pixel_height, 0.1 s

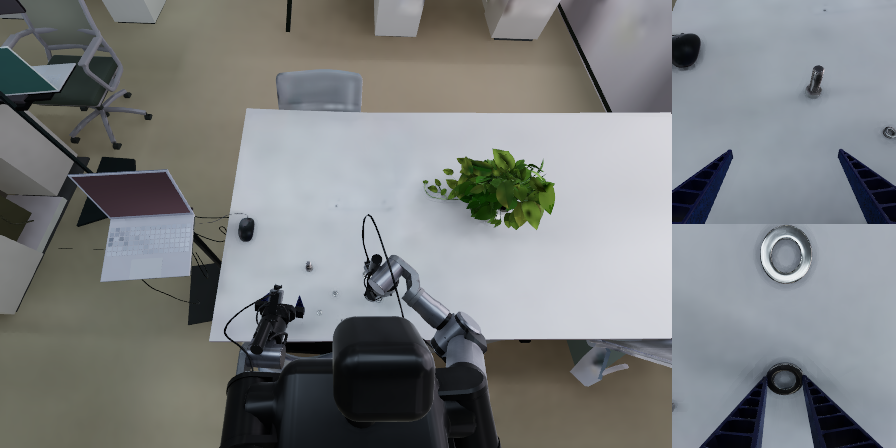R 182 1243 303, -2 100 4, 90 0 43, 35. L -173 1150 283, 11 60 80, 99 2 -15, 103. Camera 1256, 1 89 45, 100 -1 0

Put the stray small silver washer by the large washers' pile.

R379296020500500500496
